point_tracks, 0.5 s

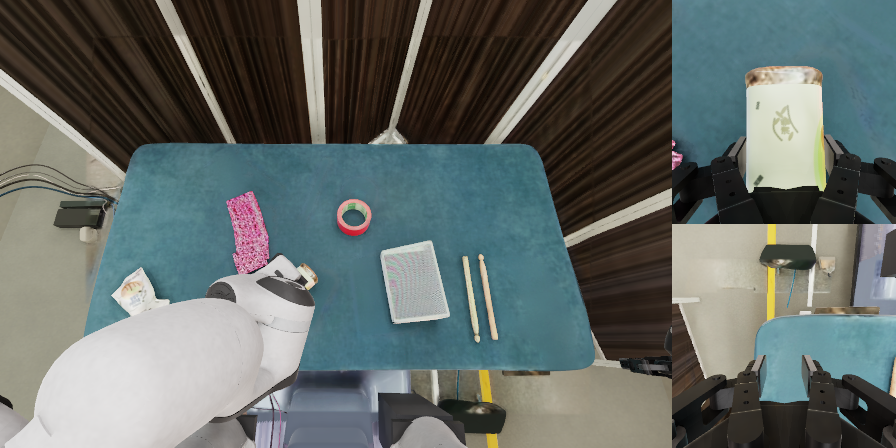R 642 297 641, -1 36 93, -100 -1 -1, 33. L -115 170 804, 23 13 97, 70 67 -25, 60. Camera 868, 1 -36 -93
0: (703.7, 369.4, 0.529)
1: (651.0, 364.1, 0.641)
2: (626.4, 364.0, 0.640)
10: (273.7, 291.7, 0.688)
11: (302.9, 298.7, 0.794)
12: (283.1, 276.9, 0.814)

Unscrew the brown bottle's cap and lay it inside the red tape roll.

0: (677.5, 362.5, 0.521)
1: (628.3, 356.9, 0.634)
2: (604.5, 360.0, 0.632)
10: (281.8, 282.6, 0.659)
11: (300.6, 290.8, 0.769)
12: (287.4, 283.0, 0.778)
